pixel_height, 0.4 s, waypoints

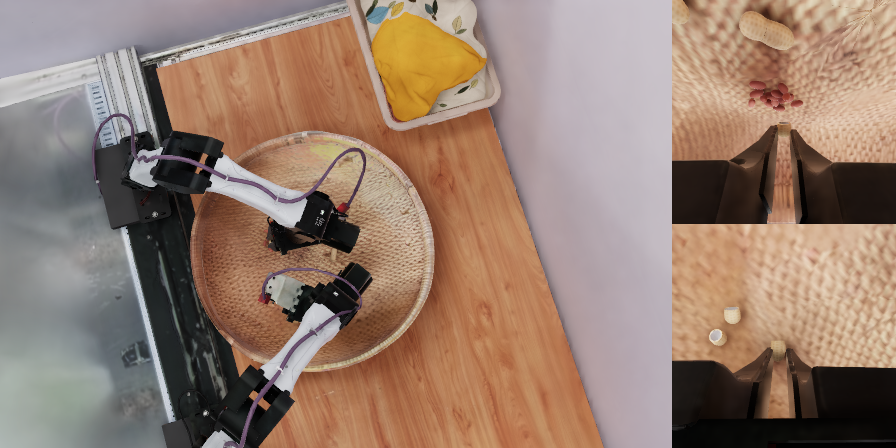R -21 1467 45, -37 92 11, 33 2 94, 12. L -106 1440 190, -23 97 -5, 25 1 -97, 12. Camera 1493, 2 99 16, 100 -2 0

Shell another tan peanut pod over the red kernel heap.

R312312036498499502511 L277241056500506492496
